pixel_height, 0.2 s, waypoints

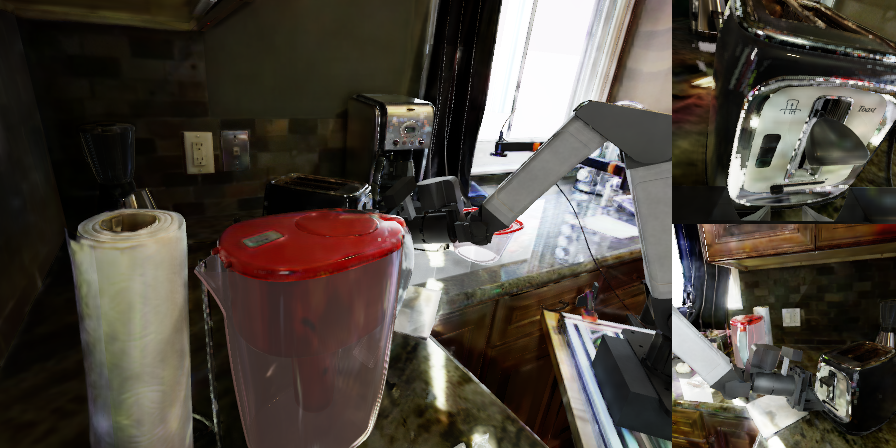R 100 348 734, -74 33 58, 54 -21 81, 28. Camera 401, 1 37 93, 100 -4 0

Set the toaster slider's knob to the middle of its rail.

R371250053499501499501
